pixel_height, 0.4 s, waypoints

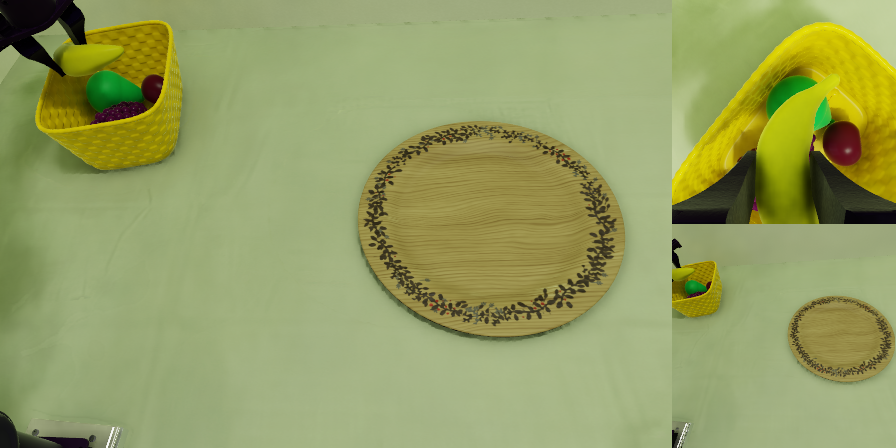R -397 377 539, -8 98 21, 70 -9 71, 35. Camera 511, -10 83 55, 99 11 0

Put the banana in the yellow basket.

R075066114498501502465
